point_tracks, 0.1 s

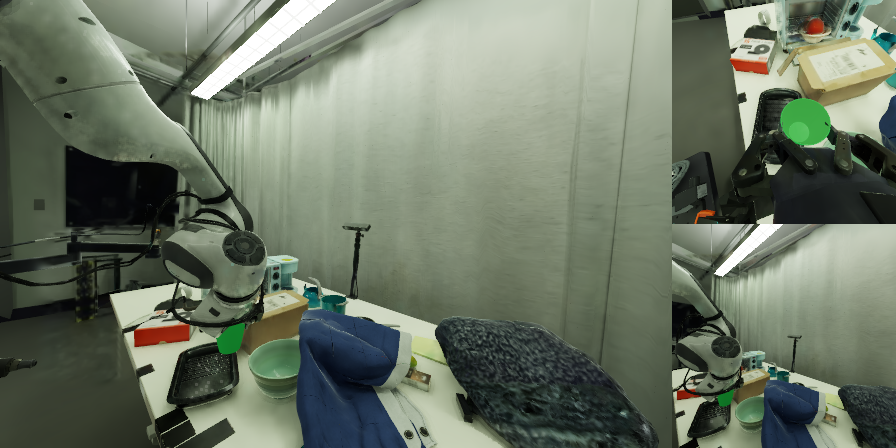R -275 271 608, -36 68 64, 88 1 48, 73. Camera 456, 3 -100 -4
0: (234.1, 307.4, 0.531)
1: (210.1, 331.9, 0.586)
2: (249.2, 324.7, 0.630)

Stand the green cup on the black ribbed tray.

0: (219.8, 320.5, 0.527)
1: (202.1, 342.6, 0.585)
2: (225.0, 336.9, 0.615)
